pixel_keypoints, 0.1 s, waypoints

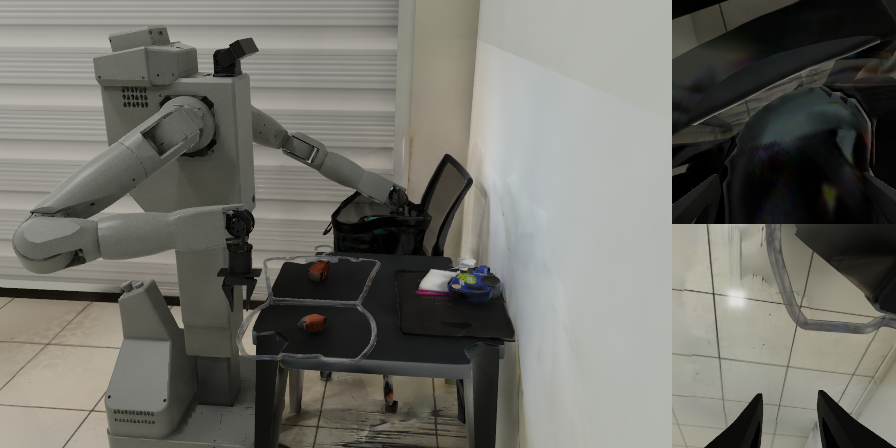R -239 205 1467, -3 99 16, 100 2 4, 33. L 221 107 2248, -10 98 -16, -92 -3 38, 83. Camera 830, 0 -94 -34

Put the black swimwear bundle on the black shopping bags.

R405552500392622501416623501 L560502500544547501572549500
